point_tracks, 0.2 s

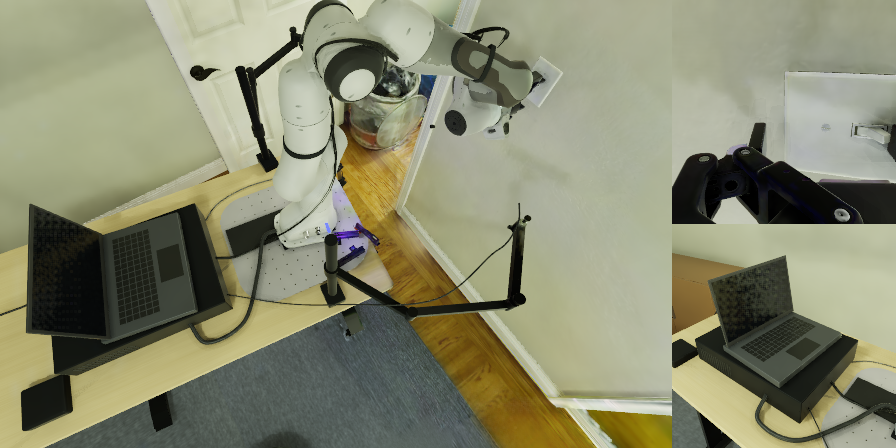R 581 -389 1016, 82 -39 43, 18 -53 -83, 84. Camera 1018, 0 -44 -90
0: (507.5, 102.1, 0.965)
1: (521.0, 106.9, 1.059)
2: (543.9, 77.1, 0.973)

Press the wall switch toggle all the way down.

0: (502.2, 107.7, 0.978)
1: (516.0, 111.5, 1.072)
2: (538.0, 82.4, 0.986)
